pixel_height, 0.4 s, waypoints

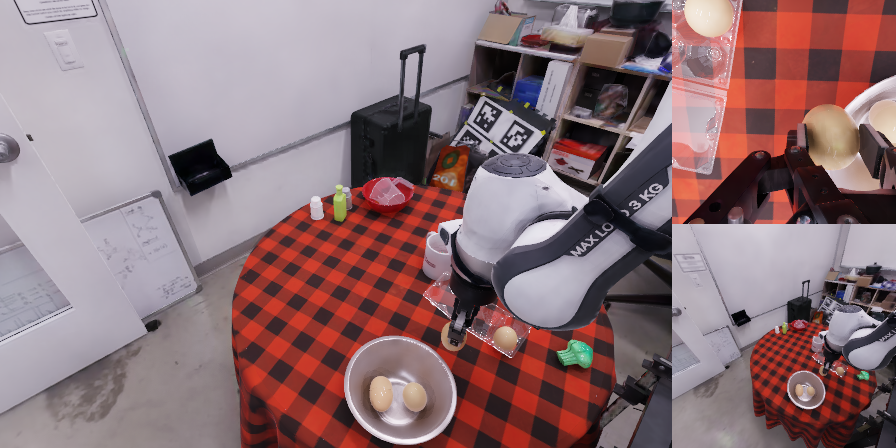R 197 570 387, -3 100 0, -52 -1 -85, 42. Camera 719, -3 63 78, 100 4 0

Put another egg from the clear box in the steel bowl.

R402388126500452496460
